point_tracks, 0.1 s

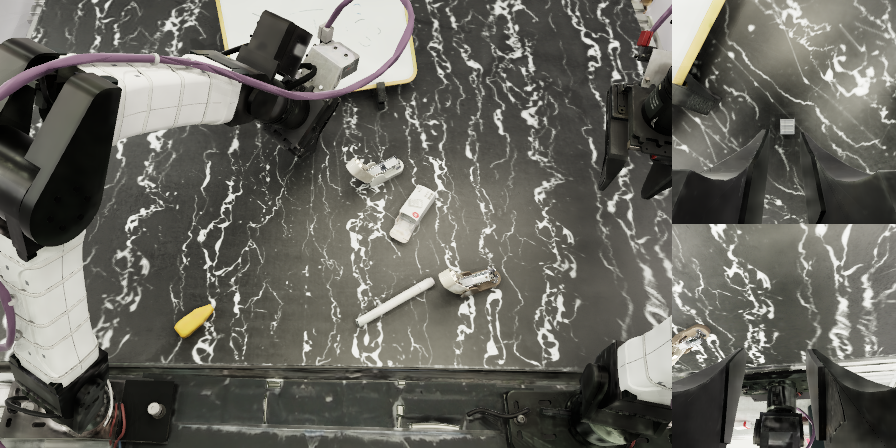R 366 -55 685, -1 41 91, 98 18 -8, 49. L -44 -129 832, 41 -1 91, 71 63 -32, 23. Camera 707, 1 -47 -88
0: (683.5, 125.3, 0.576)
1: (599.4, 175.4, 0.688)
2: (655.7, 185.1, 0.683)
10: (265.4, 127.3, 0.722)
11: (317.0, 147.8, 0.825)
12: (297.2, 131.4, 0.839)

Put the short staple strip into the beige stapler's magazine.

0: (683.5, 125.3, 0.576)
1: (599.1, 175.4, 0.688)
2: (655.9, 185.2, 0.683)
10: (267.3, 131.4, 0.733)
11: (319.5, 151.4, 0.834)
12: (300.2, 134.9, 0.848)
